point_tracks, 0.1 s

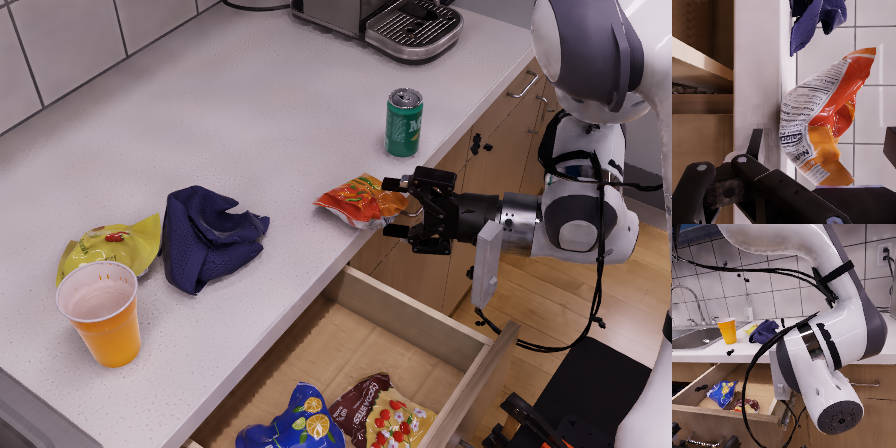R 69 -24 1059, -96 -13 24, -7 -72 -69, 86. Camera 949, 0 -71 -71
0: (464.7, 218.2, 1.031)
1: (383.6, 233.6, 1.096)
2: (381.6, 180.1, 1.022)

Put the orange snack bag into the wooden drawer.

0: (464.7, 218.1, 1.031)
1: (383.6, 232.4, 1.094)
2: (381.7, 181.3, 1.024)
